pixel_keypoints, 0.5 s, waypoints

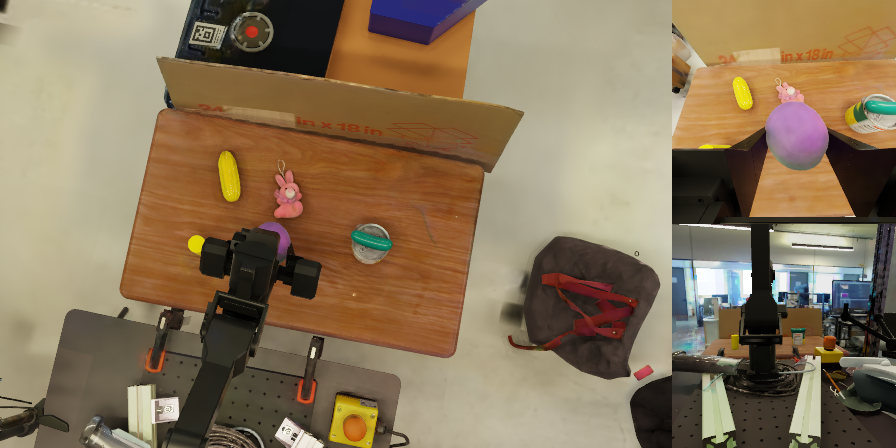R -108 34 1280, 14 -52 84, 97 22 -3, 51. Camera 1379, 0 -13 -99

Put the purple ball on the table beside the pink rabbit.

R419595521419525519454539519
